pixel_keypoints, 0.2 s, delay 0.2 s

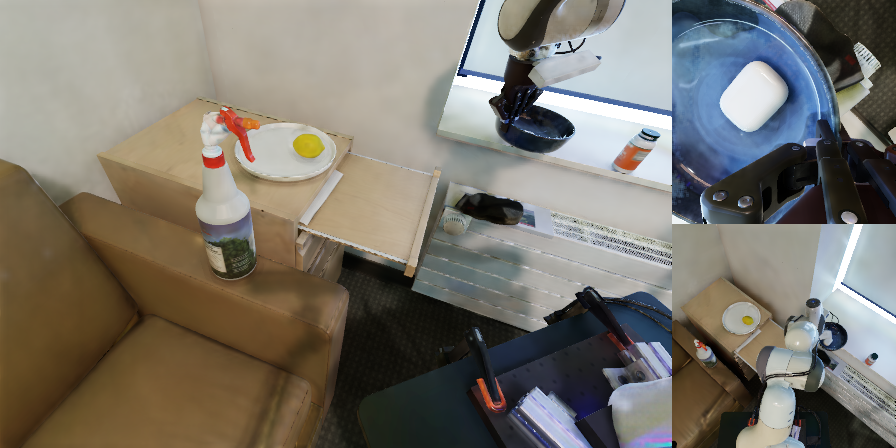R 415 -237 787, 10 67 73, -93 32 -16, 6. Camera 484, 7 -71 -70

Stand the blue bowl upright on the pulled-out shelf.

R668292450655364459649369458
